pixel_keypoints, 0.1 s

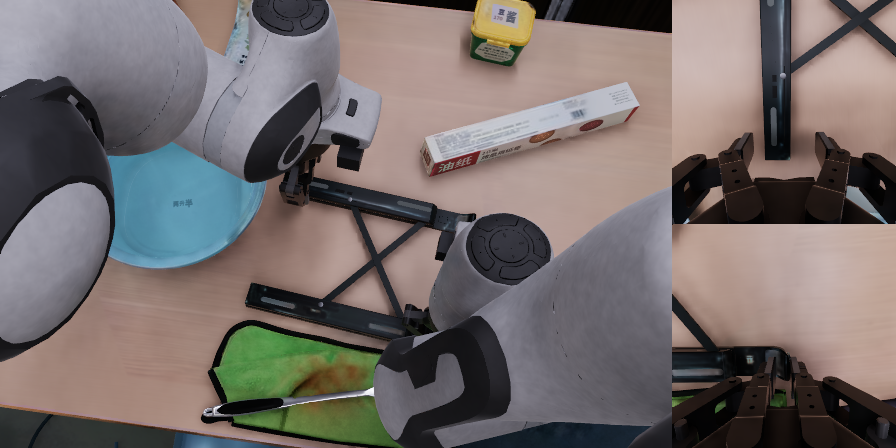R 141 148 874, 0 39 92, 97 23 -9, 13. L -39 -65 923, 0 39 92, -24 90 -38, 55. Camera 888, 0 -39 -92

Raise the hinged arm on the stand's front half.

R627637500603673499619678501 L469357505465467503480389505
